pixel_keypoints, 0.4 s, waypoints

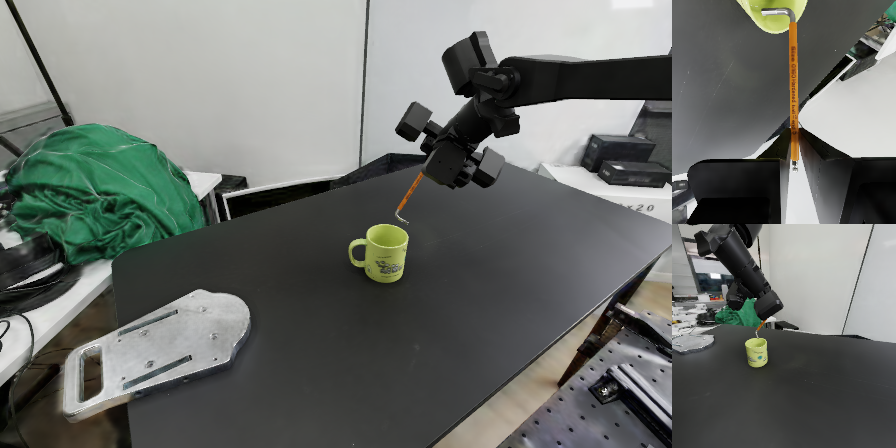R 182 -120 631, -16 21 96, -85 -52 -3, 5. Camera 493, 1 -84 -55

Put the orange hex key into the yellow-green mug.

R620364496592409498583402497
